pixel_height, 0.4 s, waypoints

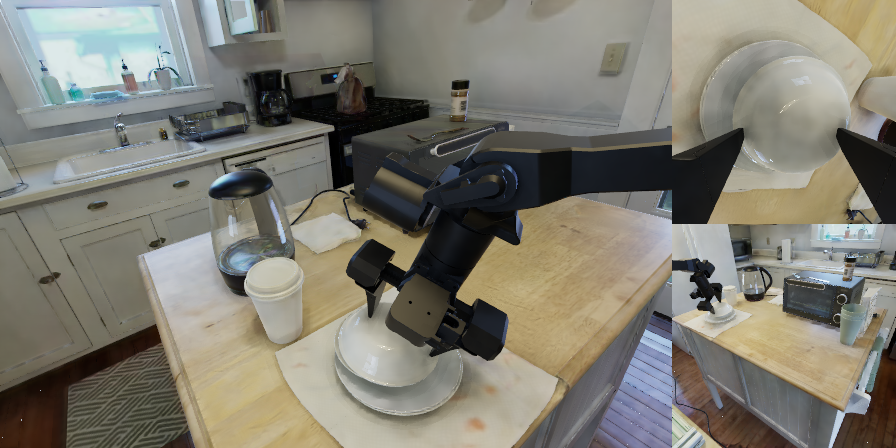R 60 333 334, -31 93 18, -81 -36 47, 86. Camera 409, -4 46 89, 100 9 0

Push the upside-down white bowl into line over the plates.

R406328079500500500500
